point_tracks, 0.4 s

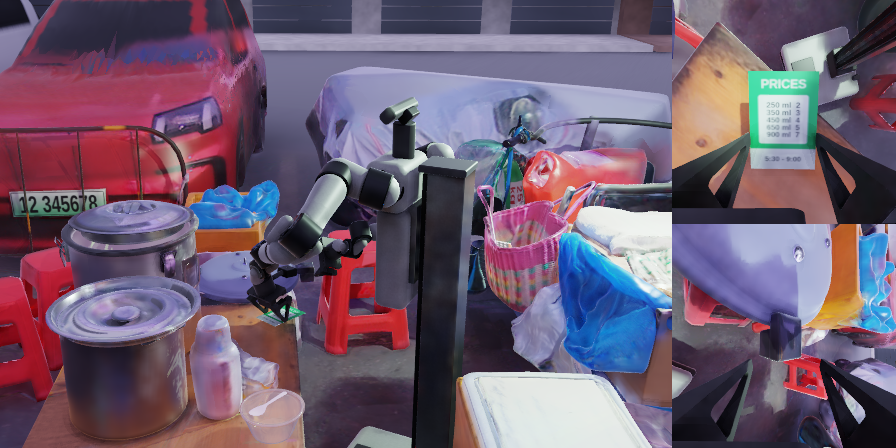R -66 128 2409, -59 42 69, -13 -90 43, 81. L -173 255 2078, 24 80 55, 73 22 -64, 79. Base. Camera 999, 0 -94 -34
0: (337.5, 248.7, 2.326)
1: (317.8, 277.3, 2.388)
2: (314.2, 249.0, 2.431)
10: (262.8, 281.7, 2.012)
11: (287.1, 319.3, 2.046)
12: (263.5, 308.7, 2.110)
base: (0.000, 0.000, 0.000)

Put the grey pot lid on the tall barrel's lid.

0: (337.7, 249.6, 2.326)
1: (318.4, 278.7, 2.386)
2: (314.6, 250.2, 2.431)
10: (262.5, 290.8, 2.023)
11: (285.6, 327.9, 2.059)
12: (263.6, 317.4, 2.119)
